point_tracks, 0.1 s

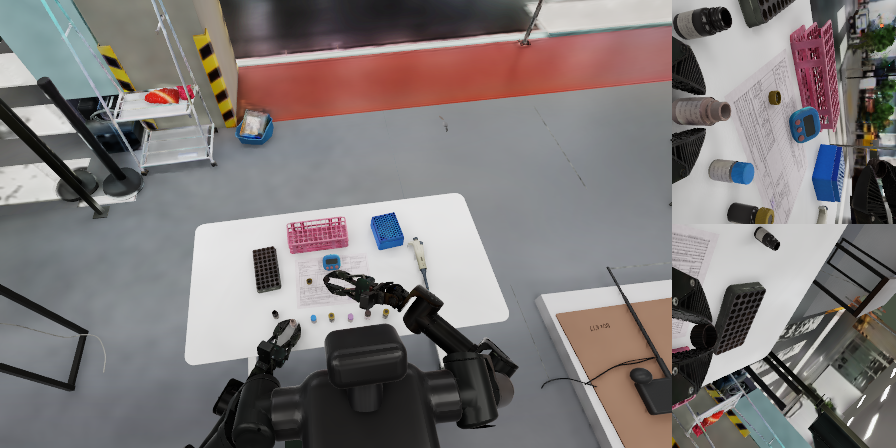R -29 195 1308, -90 -15 41, 10 -98 -14, 21. L -156 366 1376, 40 -57 72, 91 34 -24, 31. Camera 1366, -3 -54 -84
0: (359.4, 287.6, 1.259)
1: (327.1, 285.5, 1.311)
2: (328.3, 274.2, 1.305)
10: (276.9, 350.1, 1.290)
11: (299.8, 326.4, 1.370)
12: (287.6, 320.9, 1.382)

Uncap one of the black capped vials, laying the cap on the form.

0: (355.6, 289.2, 1.284)
1: (325.0, 284.3, 1.340)
2: (326.3, 276.9, 1.339)
10: (277.2, 350.4, 1.290)
11: (300.6, 327.0, 1.370)
12: (287.4, 321.0, 1.383)
